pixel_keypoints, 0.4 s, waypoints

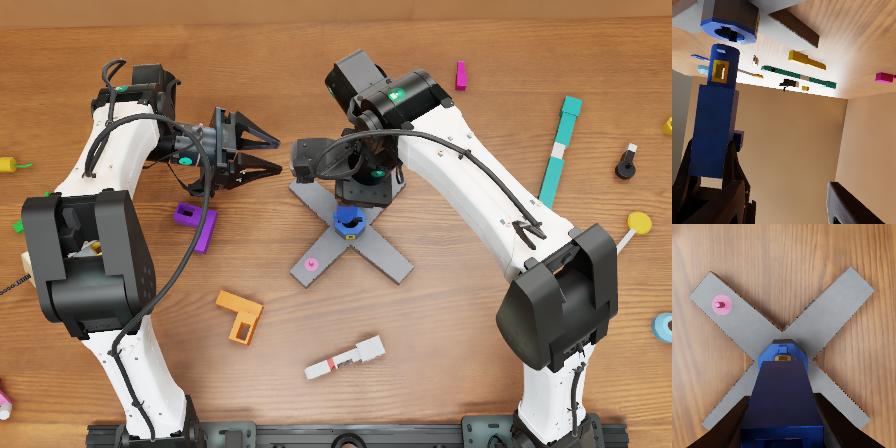R 14 -47 817, -28 34 90, -1 -94 35, 30. L -94 -99 839, 92 9 39, -11 -88 46, 42. Camera 913, 0 -34 -94

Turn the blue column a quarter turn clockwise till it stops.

R540403511514467518514448505 L354382500435372501438428499
